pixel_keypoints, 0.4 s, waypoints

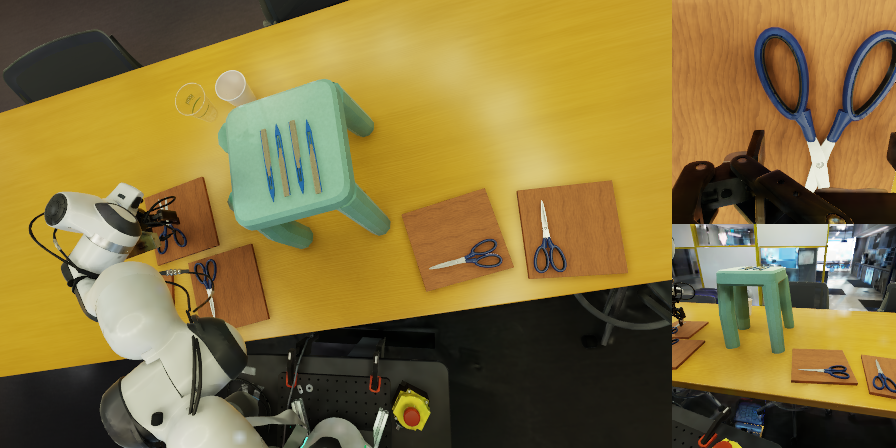R -504 7 1080, 21 12 97, -93 32 16, 84. Camera 965, -22 -11 -97

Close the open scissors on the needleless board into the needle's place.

R301496503347495502317511503
